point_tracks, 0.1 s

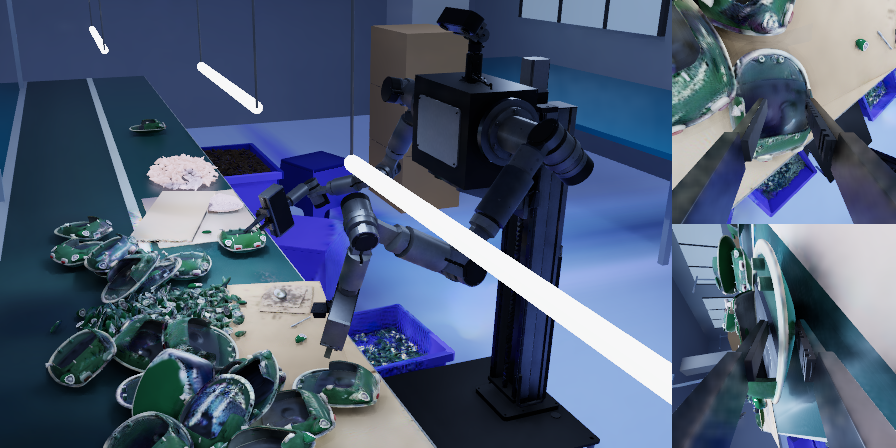R -279 30 2389, -63 55 -55, 21 80 56, 22. L -11 241 1479, -19 70 68, 21 -65 73, 32. Camera 874, 0 -94 -34
0: (273.9, 213.0, 2.455)
1: (246.9, 228.2, 2.377)
2: (250.6, 238.7, 2.401)
10: (342.2, 307.5, 1.396)
11: (333.0, 335.5, 1.497)
12: (327.4, 355.6, 1.460)

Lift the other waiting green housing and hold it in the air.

0: (273.9, 213.0, 2.455)
1: (247.9, 231.0, 2.383)
2: (249.6, 235.9, 2.395)
10: (341.0, 308.1, 1.404)
11: (331.9, 336.4, 1.504)
12: (326.0, 355.7, 1.468)
